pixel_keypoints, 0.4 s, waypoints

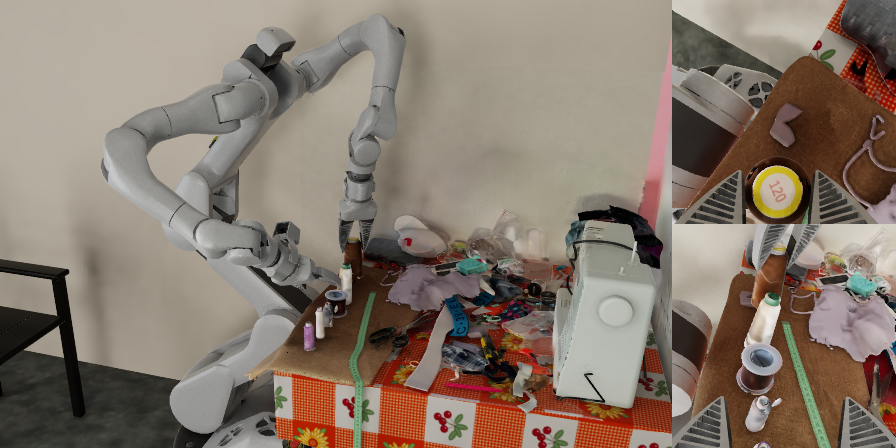R -38 147 1647, 44 33 84, 90 -12 -42, 87. L 49 63 1901, -7 79 60, 97 -8 21, 52. Base. Camera 865, 0 -94 -34

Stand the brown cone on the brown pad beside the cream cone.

R461569501464591501505586499 L518507504524552507503555508 B500500500
